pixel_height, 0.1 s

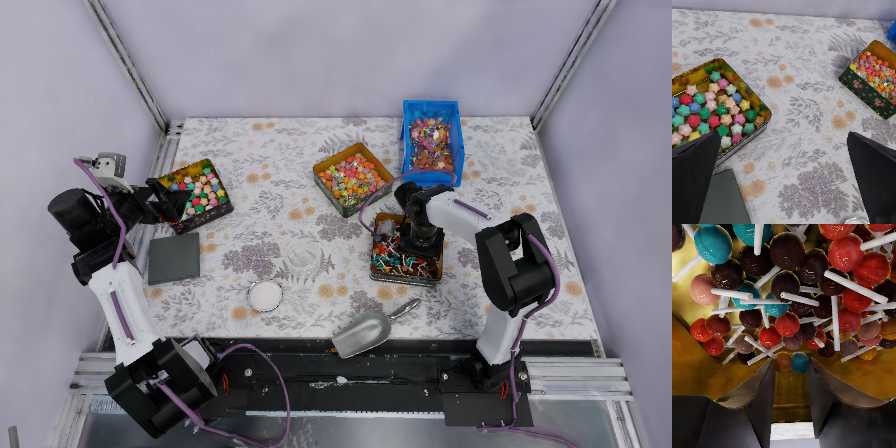R 226 933 435, 5 100 0, 29 -2 96, 24. L -367 691 480, 30 21 93, 93 -26 -25, 98. Camera 960, -1 87 50, 100 2 0

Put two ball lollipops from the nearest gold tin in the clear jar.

R435245090501500501494 L165191269500500500500
